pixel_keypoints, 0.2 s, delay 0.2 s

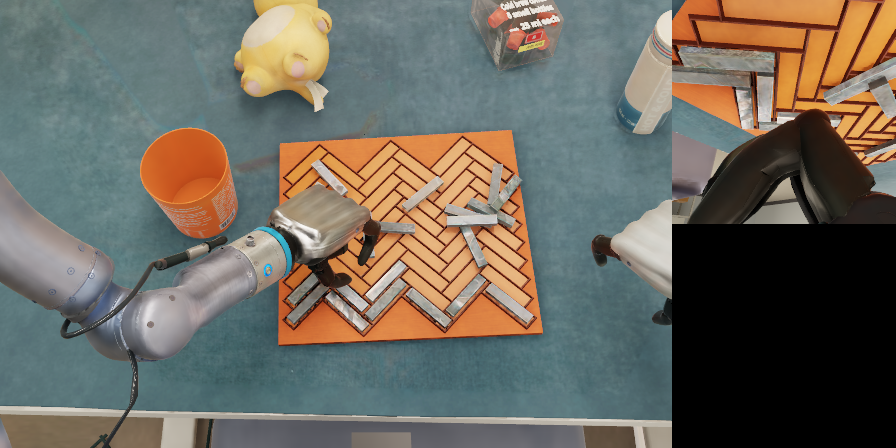R 321 70 808, -22 61 77, -60 -70 38, 73, tips -38 85 122, -51 144 130, -52 80 88, -62 79 67, -76 79 55. L 22 55 879, 48 68 56, 63 -71 32, 20, tips 16 97 109, 39 120 132, 41 76 89, 54 80 72, 68 78 57. Camera 862, -6 -44 -90

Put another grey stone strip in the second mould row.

R855496500828647499761548501t500500500i500500500 L463407518530467528521515519t500500500i500500500
